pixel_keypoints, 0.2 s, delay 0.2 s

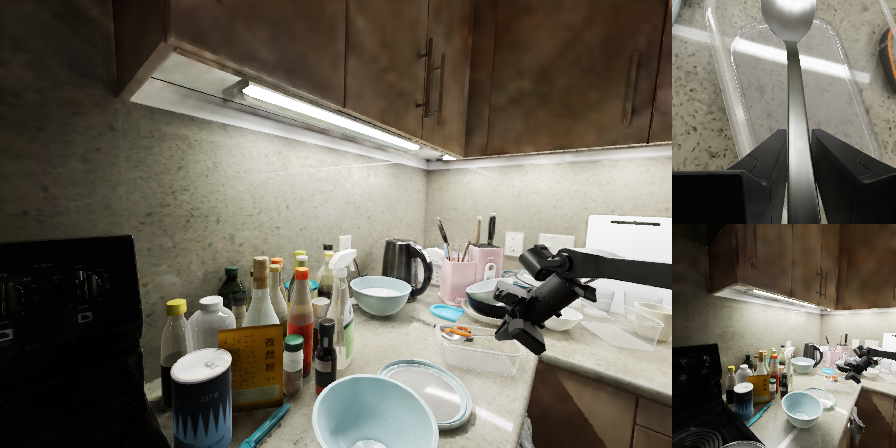R 389 263 618, -43 76 49, 51 -25 82, 9. Camera 406, 2 -99 -10

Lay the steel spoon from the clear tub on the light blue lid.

R695634372642678398644671388
